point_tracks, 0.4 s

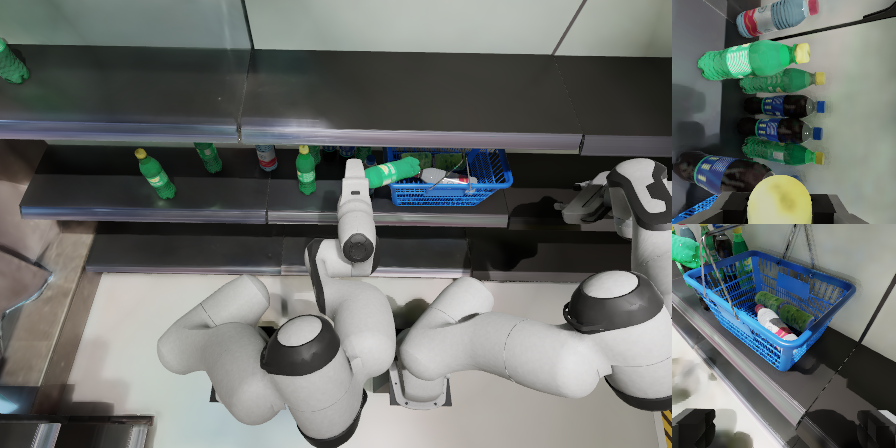R 644 -77 1037, -45 -11 88, 75 -58 32, 78. L 46 -110 1050, -1 -59 81, -1 -81 -59, 29. Camera 1159, 1 -47 -88
0: (617.5, 198.4, 0.931)
1: (558.9, 206.2, 1.022)
2: (578.7, 186.6, 1.053)
10: (354.6, 208.3, 0.953)
11: (352.7, 176.8, 1.035)
12: (352.4, 192.1, 1.064)

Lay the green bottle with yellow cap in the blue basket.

0: (617.5, 198.3, 0.931)
1: (559.0, 206.2, 1.021)
2: (578.8, 186.6, 1.052)
10: (375.3, 199.1, 1.009)
11: (373.4, 172.3, 1.096)
12: (372.4, 178.1, 1.108)
